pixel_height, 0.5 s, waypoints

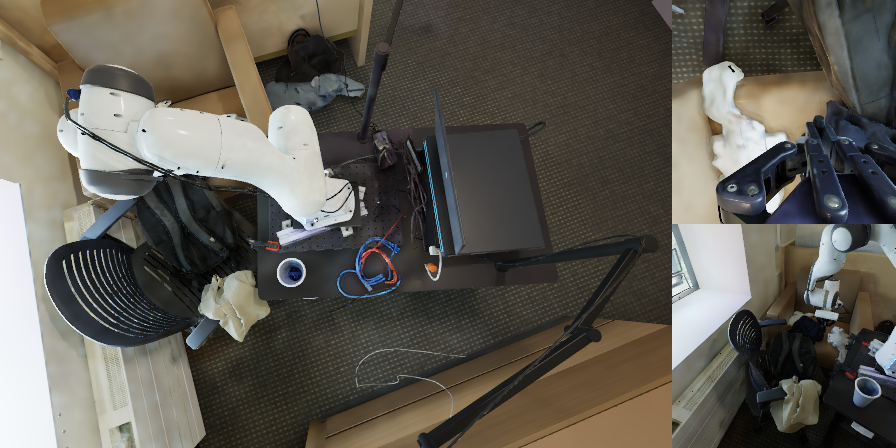R -504 1099 482, 1 100 3, -96 2 -27, 10. Camera 1017, 1 98 21, 100 -1 0

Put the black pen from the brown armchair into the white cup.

R188177086470436479490
